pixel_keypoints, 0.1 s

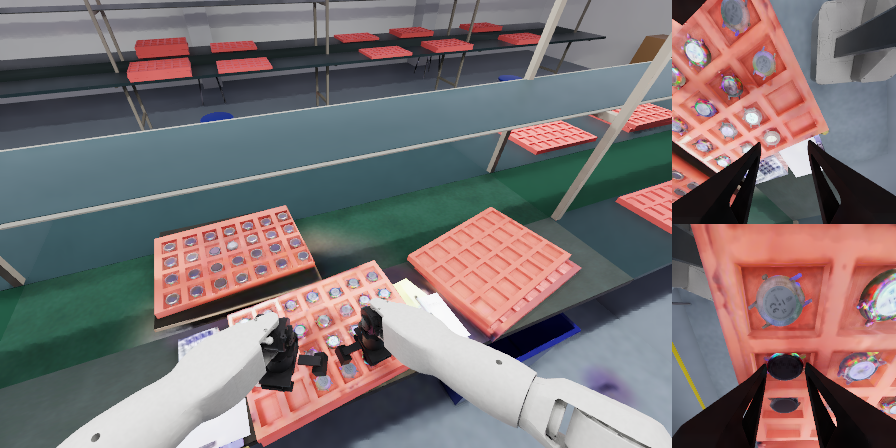R 98 374 860, -1 74 68, -42 -61 67, 46. L -124 360 715, -2 73 68, -8 68 -73, 56. Base. Camera 948, 1 -74 -68

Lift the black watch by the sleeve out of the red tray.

R538665502539710505530683498 L442693500445755496451700504
